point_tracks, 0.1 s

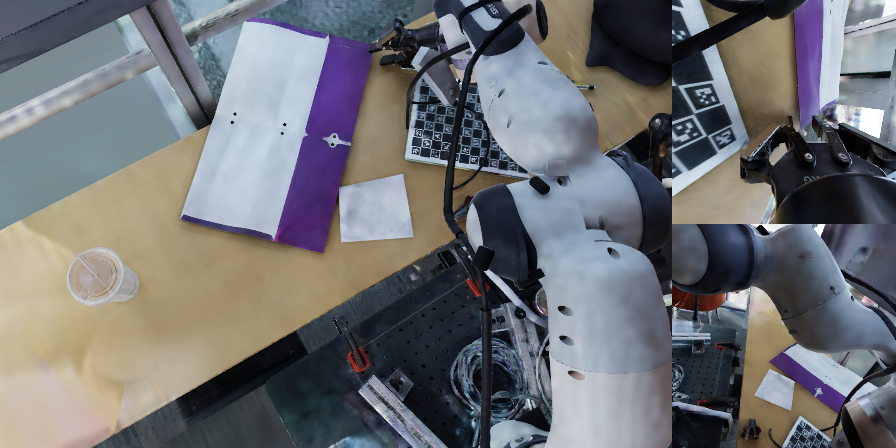R 93 -360 1087, -73 -5 68, -60 -41 -68, 36. Camera 989, 0 -25 -97
0: (428.2, 43.6, 1.006)
1: (386.9, 62.3, 1.106)
2: (372.5, 45.6, 1.068)

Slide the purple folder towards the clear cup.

0: (422.9, 42.9, 1.011)
1: (382.6, 58.9, 1.113)
2: (368.3, 42.1, 1.074)
